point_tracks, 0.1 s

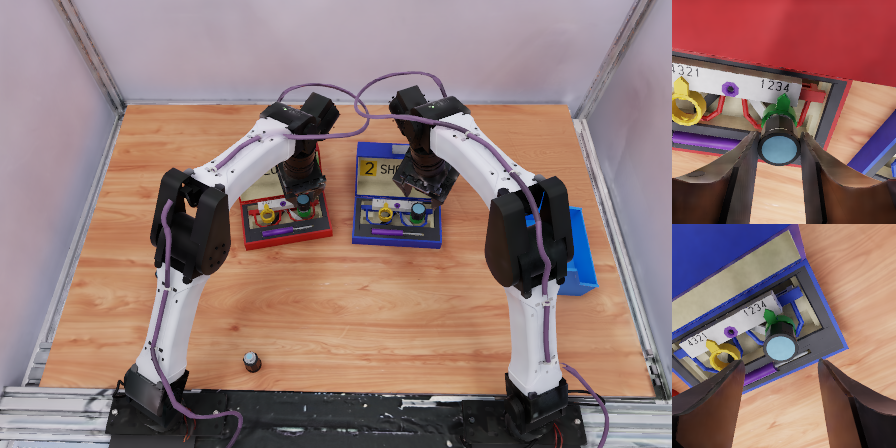R 171 -57 1020, 22 27 94, 83 45 -32, 55. L -69 -56 1061, -10 26 96, 94 -29 17, 29. Camera 942, -2 -53 -85
0: (418.6, 173.3, 0.908)
1: (405.8, 187.2, 1.033)
2: (439.6, 203.6, 1.008)
10: (304.5, 176.7, 0.946)
11: (313.6, 193.5, 1.066)
12: (290.9, 200.2, 1.057)

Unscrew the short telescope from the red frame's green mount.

0: (418.6, 173.4, 0.908)
1: (405.7, 187.3, 1.033)
2: (439.7, 203.7, 1.008)
10: (307.2, 178.8, 0.953)
11: (304.8, 197.8, 1.070)
12: (291.5, 204.4, 1.059)
